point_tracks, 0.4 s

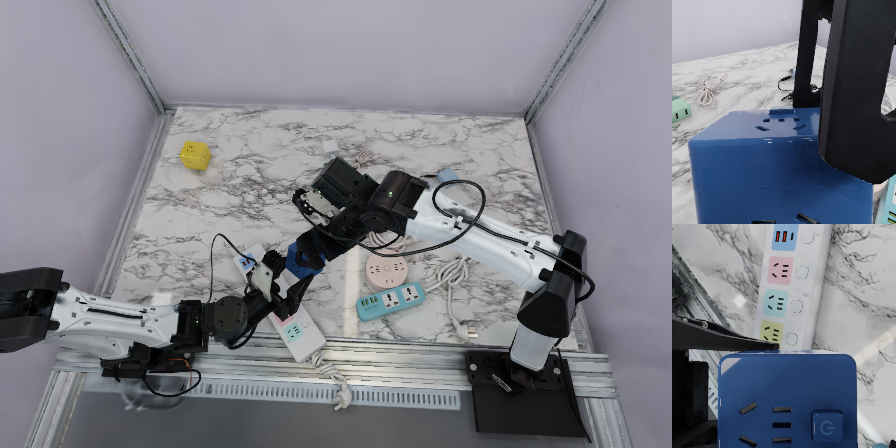R -39 53 718, -54 43 72, 63 -36 69, 85. L -77 93 750, 68 -55 48, 73 54 -41, 60. Camera 872, -1 -47 -88
0: (351.2, 224.8, 0.631)
1: (297.1, 263.1, 0.682)
2: (333.2, 240.8, 0.754)
10: (251.4, 309.2, 0.692)
11: (311.9, 281.8, 0.734)
12: (284.8, 258.6, 0.767)

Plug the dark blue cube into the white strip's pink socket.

0: (341.3, 226.5, 0.642)
1: (290.3, 265.8, 0.693)
2: (326.2, 243.6, 0.765)
10: (251.4, 309.2, 0.692)
11: (304.7, 275.8, 0.743)
12: (291.4, 264.4, 0.759)
